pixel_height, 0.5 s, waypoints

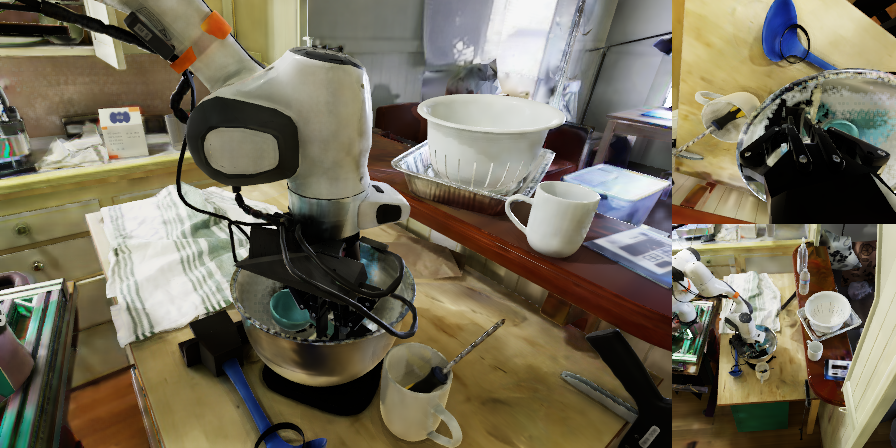R 8 371 403, 4 100 2, -88 3 48, 24. Camera 467, 2 46 89, 100 -4 0

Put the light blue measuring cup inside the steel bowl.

R348245226501501501544
